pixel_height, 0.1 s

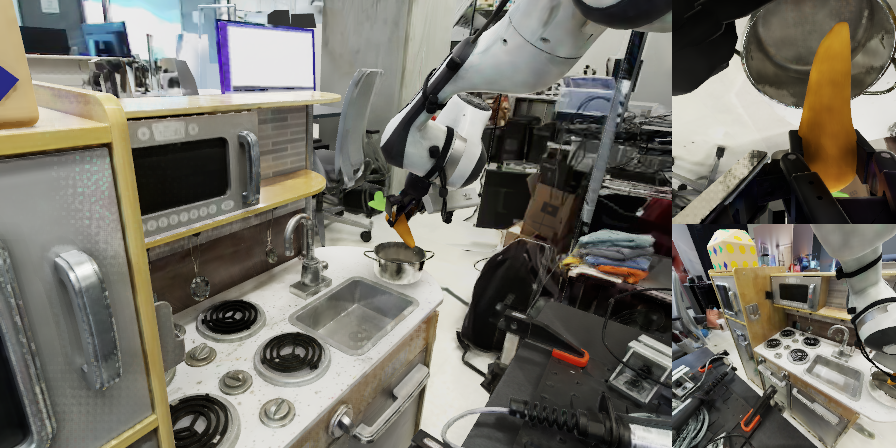R 166 349 918, -25 86 44, -87 0 -50, 34. Camera 552, 2 37 93, 100 -4 0

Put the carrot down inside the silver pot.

R398222202500500500466
